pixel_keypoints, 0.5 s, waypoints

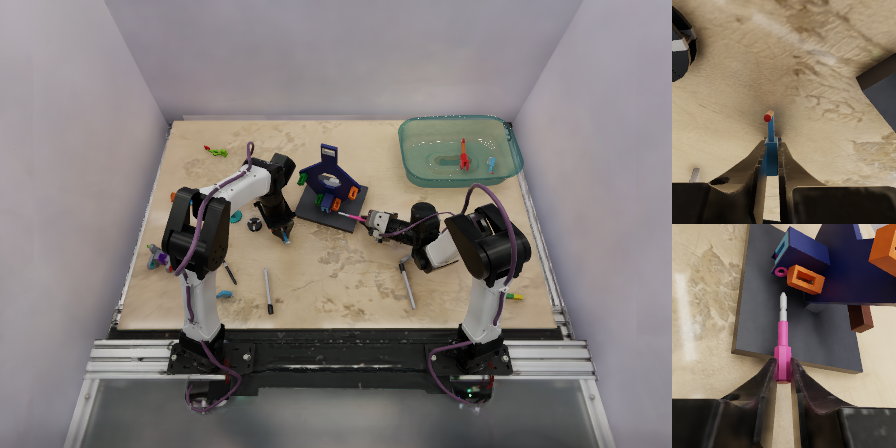R 76 -11 1045, -87 -27 40, 28 -96 -5, 13. L -146 29 1046, -2 47 88, 88 -41 24, 9. Camera 954, 0 -48 -87

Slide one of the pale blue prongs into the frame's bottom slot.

R568512500527500500528489500 L442476479450507480443512482
